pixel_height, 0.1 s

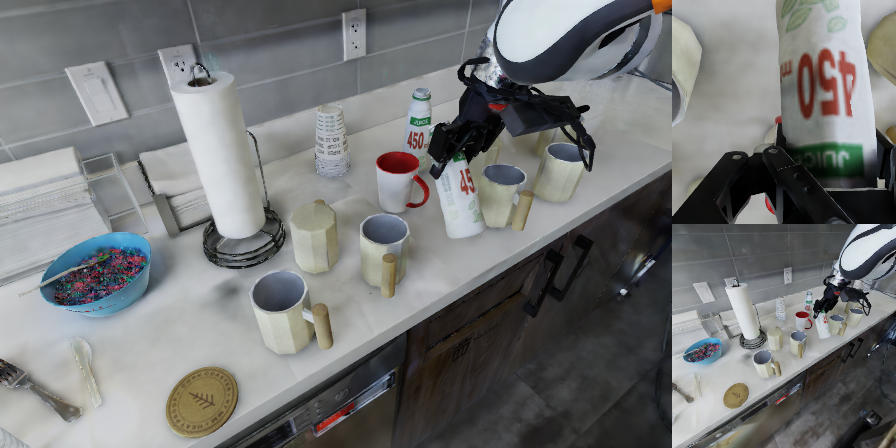R 178 363 562, -26 96 12, -84 -17 -52, 57. Camera 521, -3 65 76, 100 5 0

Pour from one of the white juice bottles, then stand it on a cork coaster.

R418172134491508499461
